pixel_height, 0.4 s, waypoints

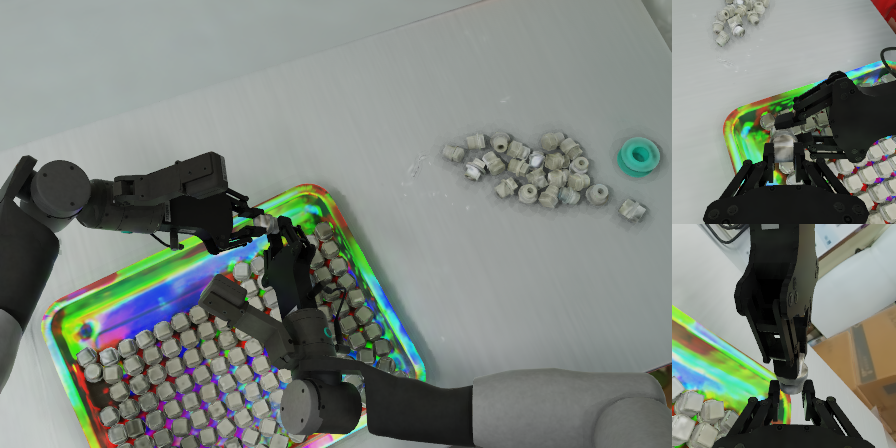R -74 1030 379, -23 27 94, 55 -76 35, 21. L -102 1010 382, 81 58 11, 11 3 -99, 17. Camera 1162, 0 94 35, 100 0 0

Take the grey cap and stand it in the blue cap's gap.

R279230133500500500517 L256223153500500501483
